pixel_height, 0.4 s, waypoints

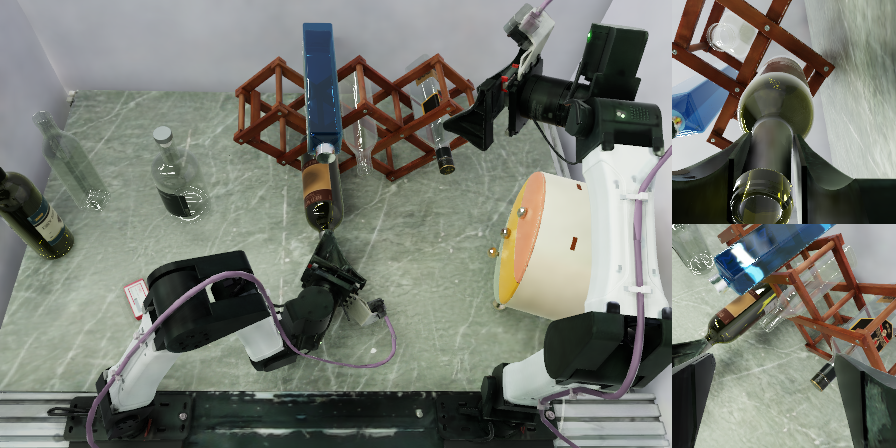R 212 572 549, -75 32 58, 62 2 79, 86. L 15 863 475, 38 11 92, -24 97 -1, 28. Camera 949, 3 86 51, 100 -3 0

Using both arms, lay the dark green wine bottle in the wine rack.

R469103377500500500501 L330223086503504499472
